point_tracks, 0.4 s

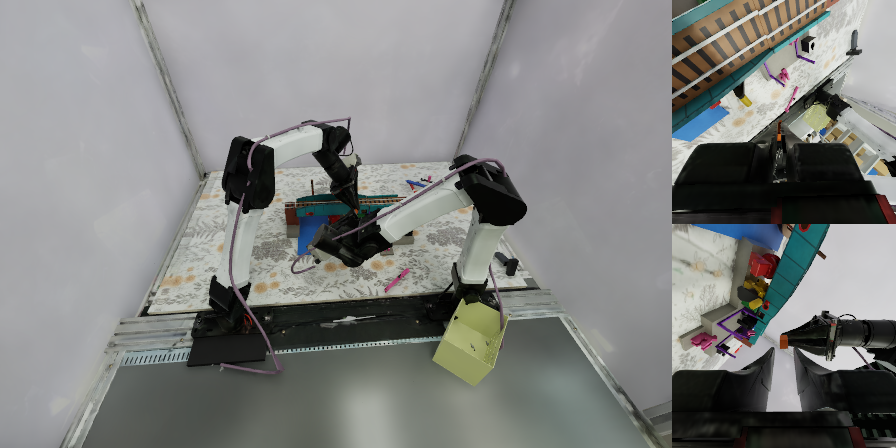R 50 -18 817, -11 -39 92, -53 -76 -38, 29. L 60 -57 855, 57 66 49, 79 -28 -55, 7. Camera 707, 0 -73 -69
0: (361.2, 235.2, 0.708)
1: (357.5, 224.1, 0.827)
2: (348.9, 211.0, 0.808)
10: (332.9, 175.7, 0.797)
11: (359.6, 203.7, 0.848)
12: (352.2, 206.6, 0.863)

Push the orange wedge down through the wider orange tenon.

0: (360.8, 235.6, 0.709)
1: (356.9, 225.1, 0.829)
2: (348.1, 211.8, 0.810)
10: (332.8, 175.8, 0.797)
11: (358.6, 204.2, 0.850)
12: (353.1, 206.3, 0.861)
